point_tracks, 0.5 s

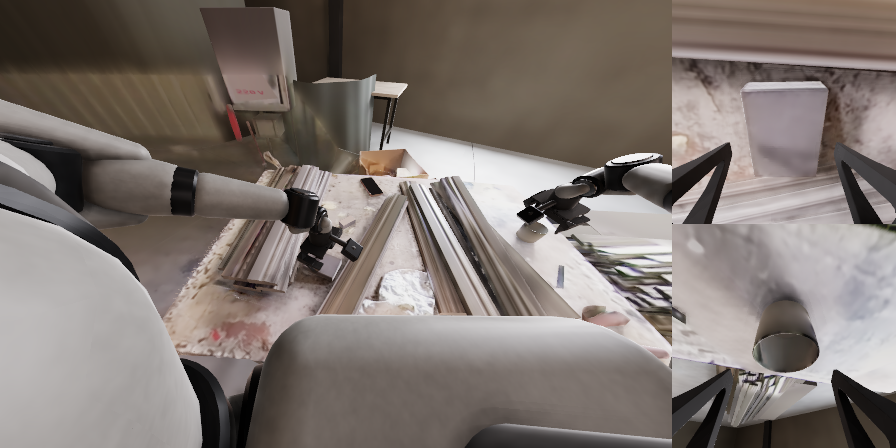R 670 -8 605, 32 59 74, -26 -70 67, 85. L -40 98 548, 0 69 72, -44 65 -62, 89. Base. Camera 510, 0 -70 -72
0: (566.2, 195.4, 0.516)
1: (561.5, 233.5, 0.570)
2: (528.8, 210.9, 0.640)
10: (319.9, 230.0, 0.462)
11: (312.7, 272.5, 0.515)
12: (330.8, 244.1, 0.582)
base: (0.000, 0.000, 0.000)

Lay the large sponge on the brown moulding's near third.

0: (566.2, 195.4, 0.516)
1: (561.6, 233.6, 0.570)
2: (528.7, 210.7, 0.640)
10: (319.6, 237.5, 0.483)
11: (315.9, 272.8, 0.546)
12: (327.4, 254.1, 0.592)
